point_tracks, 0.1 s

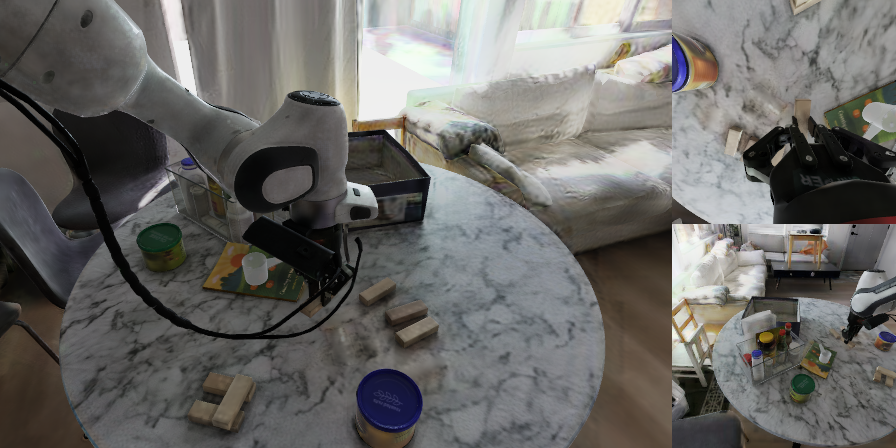R -27 122 720, 0 82 57, -79 -35 51, 24. Camera 569, 0 -82 -57
0: (318.7, 239.1, 0.652)
1: (329.9, 300.6, 0.709)
2: (310.5, 289.5, 0.731)

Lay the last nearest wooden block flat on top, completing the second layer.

0: (318.3, 239.1, 0.651)
1: (324.3, 297.7, 0.714)
2: (315.4, 292.6, 0.724)
